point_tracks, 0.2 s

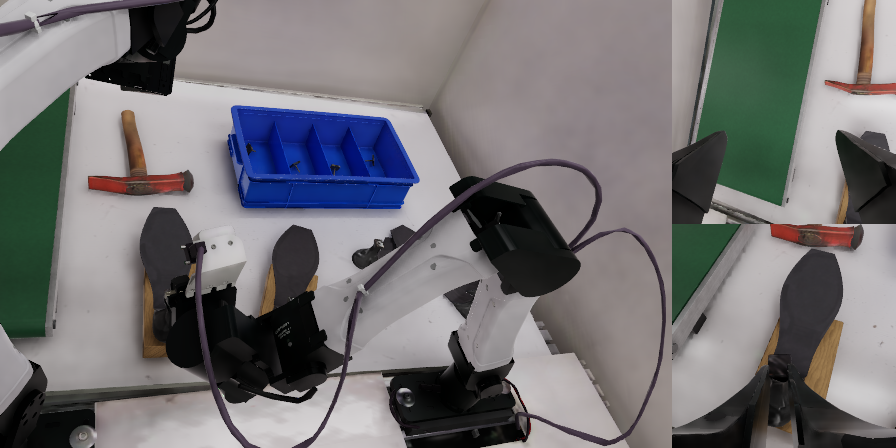R -205 90 701, -58 -53 62, 80 -21 56, 15. L -289 -181 632, -65 -20 73, 74 4 67, 87. Camera 715, 30 -65 -69
0: (217.9, 358.0, 0.626)
1: (163.7, 298.1, 0.691)
2: (189.8, 290.5, 0.711)
10: (125.4, 67.6, 0.544)
11: (133.0, 78.6, 0.668)
12: (36.0, 56.9, 0.596)

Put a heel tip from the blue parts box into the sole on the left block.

0: (218.1, 359.4, 0.627)
1: (169.3, 297.6, 0.696)
2: (184.3, 293.2, 0.707)
10: (125.3, 67.5, 0.544)
11: (133.0, 78.4, 0.668)
12: (35.9, 56.7, 0.596)
